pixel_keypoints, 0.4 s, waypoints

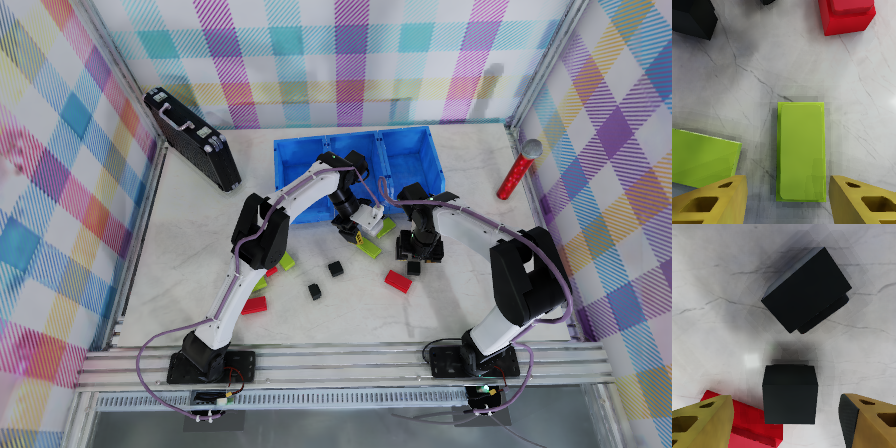R 204 88 990, -1 48 88, 100 7 -3, 54. L 77 28 1031, 46 70 54, -63 69 -36, 43. Camera 957, -2 -49 -87

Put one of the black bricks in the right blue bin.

R588522500567553499593556497 L509470501522530499535510498
